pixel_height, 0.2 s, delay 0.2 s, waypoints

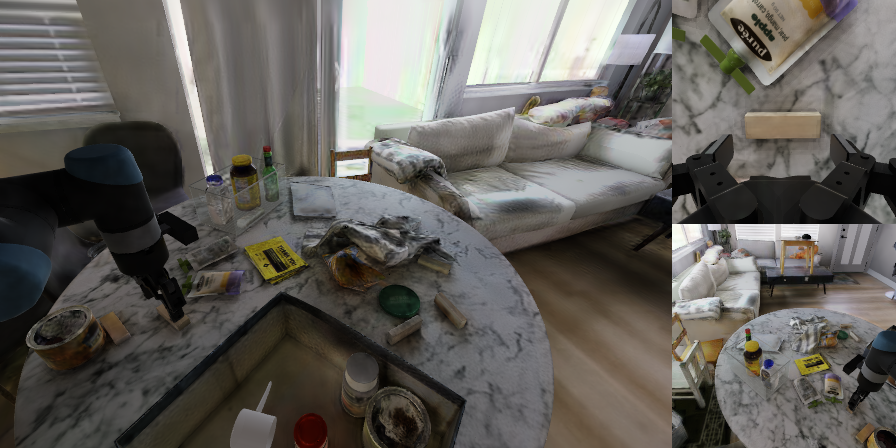R -316 449 379, -1 100 -1, 82 0 -58, 85. Camera 494, 1 56 83, 100 -2 0

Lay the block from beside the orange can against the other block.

R164302051500499499501
